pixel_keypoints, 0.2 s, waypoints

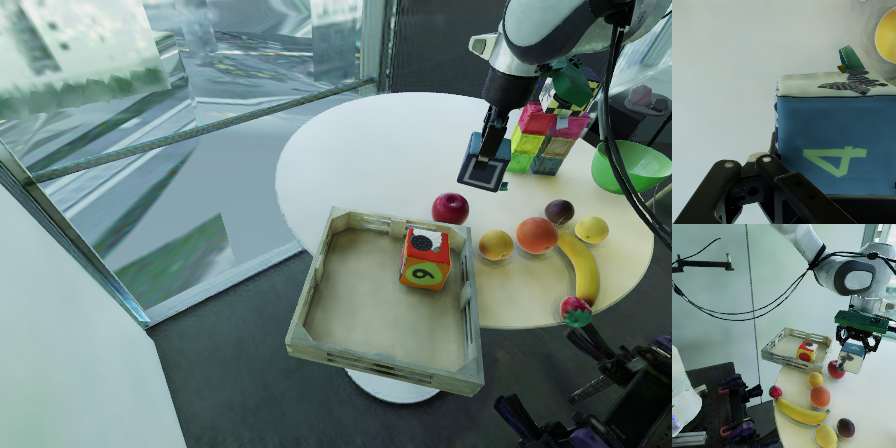R 284 -132 634, -1 69 72, -37 67 -64, 68. Camera 518, 0 -69 -72

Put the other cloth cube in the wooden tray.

R659301431637387421634408459
